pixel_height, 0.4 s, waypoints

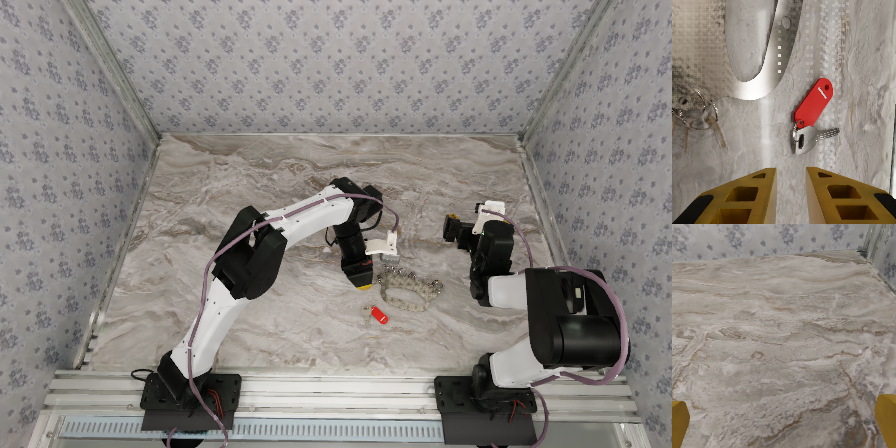R 334 782 496, 14 38 91, 99 -1 -14, 93. L 64 821 344, 30 80 -52, -1 -54 -84, 12. Camera 871, 0 85 53, 100 0 0

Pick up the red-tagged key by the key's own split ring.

R474220090 L366293034500497500499
